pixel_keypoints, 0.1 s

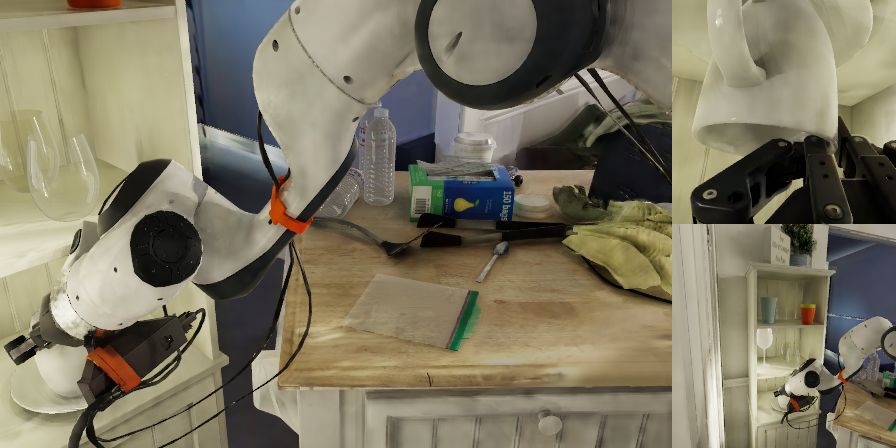R -381 149 783, -66 37 65, -51 42 -75, 12. Camera 479, 0 -92 -40

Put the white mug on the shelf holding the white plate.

R239635500227650519179699481
